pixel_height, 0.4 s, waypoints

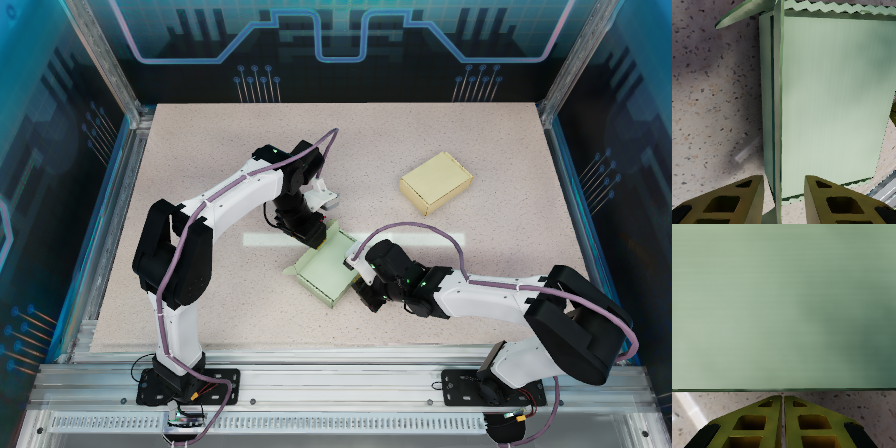R 50 907 380, -49 78 40, 63 0 78, 0. L -55 852 451, 27 95 -14, 75 -30 -59, 21. Camera 946, 0 86 50, 100 0 0

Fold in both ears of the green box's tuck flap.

R359282040 L294236110479452503519
